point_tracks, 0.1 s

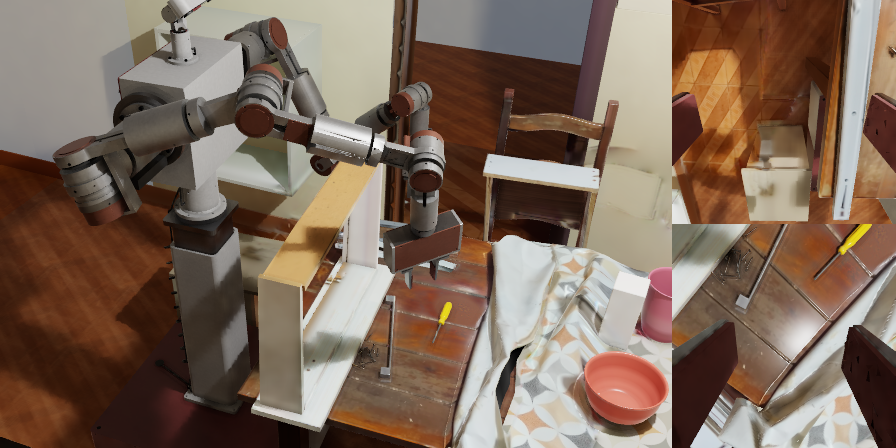R 178 112 1624, 5 66 75, 93 -31 20, 49. L 233 -111 2275, 1 82 57, -35 53 -77, 84. Camera 1296, 0 -83 -56
0: (422.6, 240.5, 1.534)
1: (406.0, 282.5, 1.617)
2: (435.7, 271.9, 1.631)
10: (417.5, 150.5, 2.207)
11: (410.6, 195.3, 2.235)
12: (420.0, 177.7, 2.315)

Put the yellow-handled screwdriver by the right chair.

0: (422.5, 256.8, 1.586)
1: (406.6, 293.8, 1.675)
2: (437.1, 287.4, 1.680)
10: (417.5, 150.6, 2.207)
11: (410.6, 195.3, 2.235)
12: (420.0, 177.7, 2.316)
